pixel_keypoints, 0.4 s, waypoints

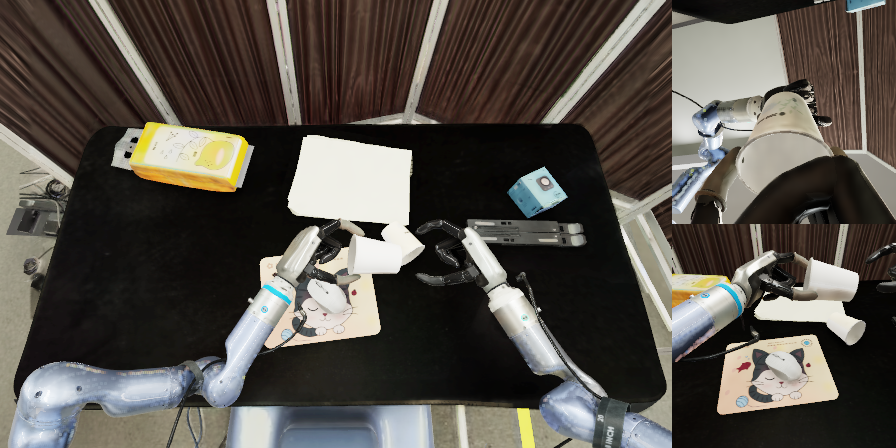R 152 53 654, -100 -3 5, 4 -98 19, 70, tips -20 82 131, -33 138 142, -31 77 86, -48 80 77, -59 83 58. L 37 58 667, 99 8 -6, 9 -98 19, 68, tips 10 86 126, 27 146 142, 27 84 83, 38 88 64, 54 84 56. Camera 854, -1 -37 -93

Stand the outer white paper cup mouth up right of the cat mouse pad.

R704553389628594391627504395t500501500i500499500 L475536464541535516528599528i500500500
